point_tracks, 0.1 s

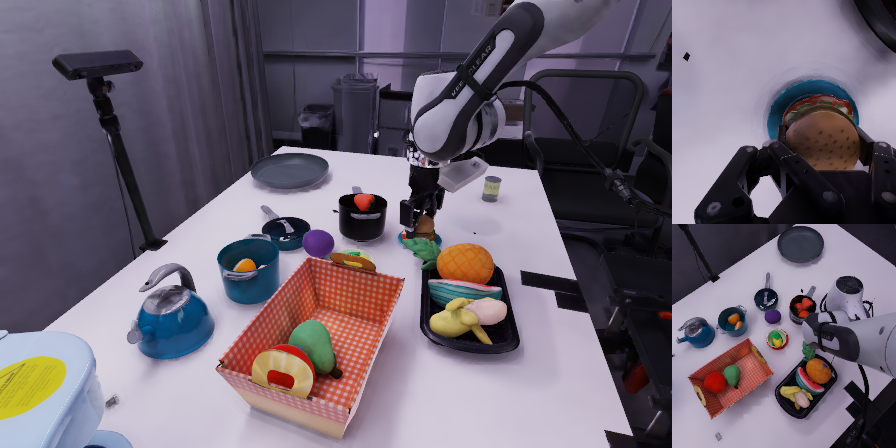R 192 16 899, 1 87 49, -70 36 -62, 65. Camera 494, -1 -87 -50
0: (425.2, 183.0, 0.839)
1: (430.0, 224.5, 0.925)
2: (408.7, 238.2, 0.872)

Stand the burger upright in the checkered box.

0: (425.7, 179.8, 0.834)
1: (426.1, 224.8, 0.908)
2: (414.7, 232.1, 0.880)
